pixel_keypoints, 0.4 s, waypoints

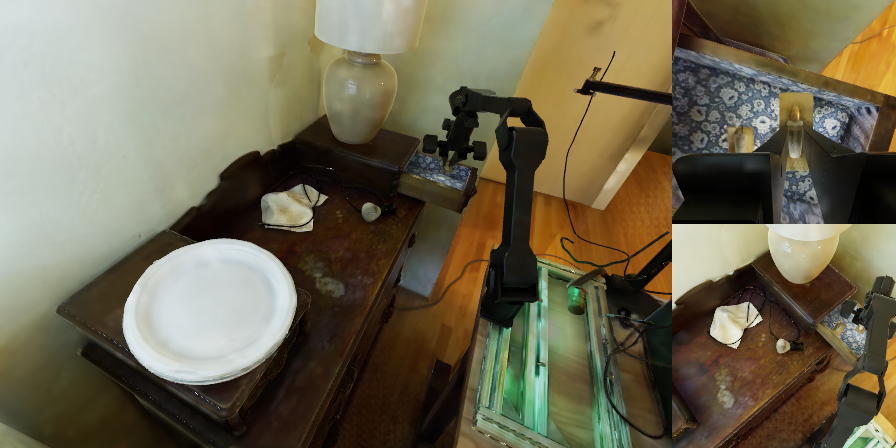R 359 -196 1050, 0 51 86, 98 16 -9, 11. Camera 610, 6 -75 -65

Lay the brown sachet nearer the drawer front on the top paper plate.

R624350435607391446613392448
